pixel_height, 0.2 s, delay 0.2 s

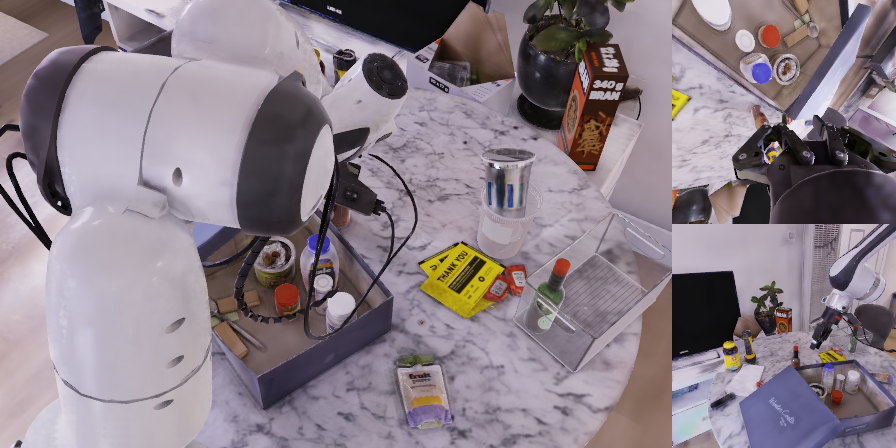R -59 805 783, -35 88 33, -90 -41 15, 51. Camera 1039, 0 76 65, 100 0 0

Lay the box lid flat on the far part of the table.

R249233222510526561506
